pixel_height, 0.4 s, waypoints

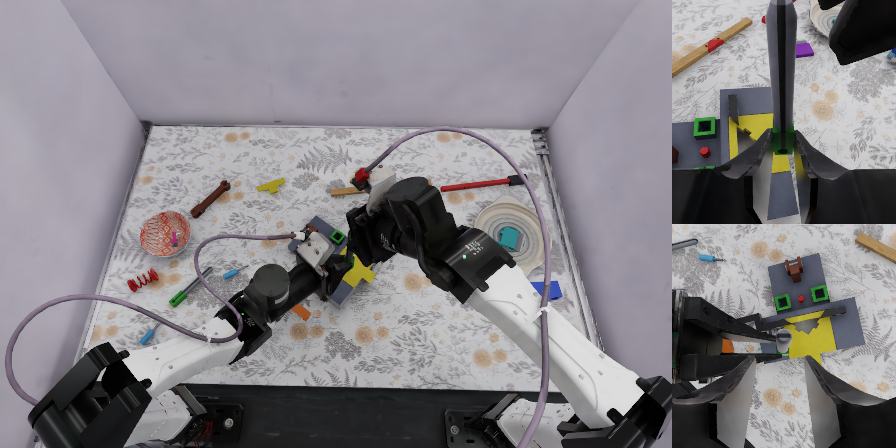R 40 649 307, -57 62 54, 76 15 63, 39. L 13 745 298, 76 16 64, 65 -15 -74, 16. Camera 909, 0 89 46, 100 0 0

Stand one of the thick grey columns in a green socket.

R353235245500499499499 L344262165499501500484
